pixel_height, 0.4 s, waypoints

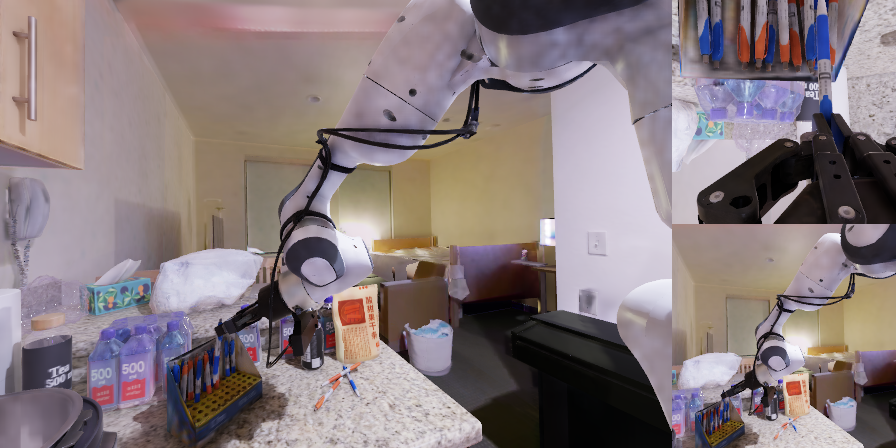R -243 212 534, -87 47 14, -16 0 -99, 8. Camera 417, 0 -1 100, 100 2 0

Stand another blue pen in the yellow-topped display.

R219336186505501498492
